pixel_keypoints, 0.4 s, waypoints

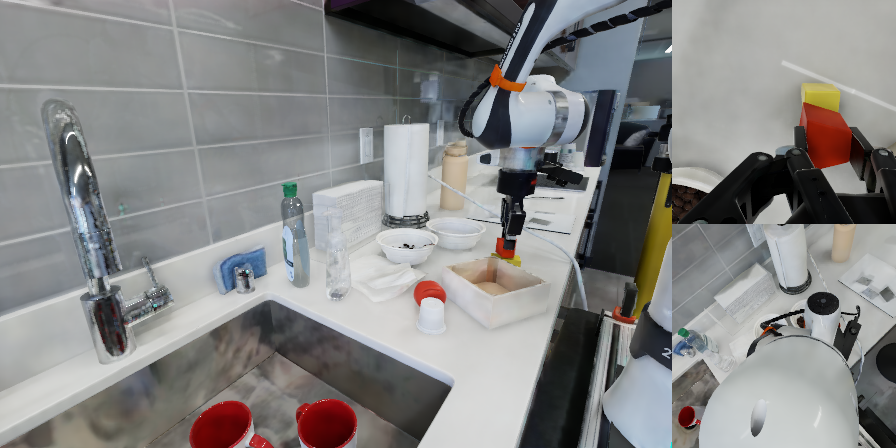R 397 41 744, 4 95 30, -31 30 -90, 31. Camera 353, -4 -95 -31

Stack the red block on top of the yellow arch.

R678452498670526482671530519
